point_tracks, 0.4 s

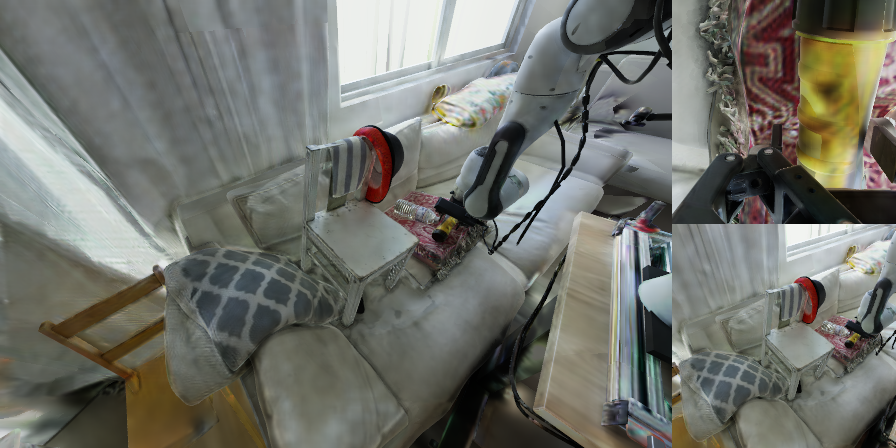R 455 -2 910, 8 59 80, -74 -51 44, 66. Camera 790, -6 -73 -68
0: (459.8, 203.8, 0.814)
1: (459.4, 229.0, 0.891)
2: (438.9, 218.2, 0.929)

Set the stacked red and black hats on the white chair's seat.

0: (459.8, 203.3, 0.812)
1: (459.6, 228.7, 0.889)
2: (439.0, 217.8, 0.928)
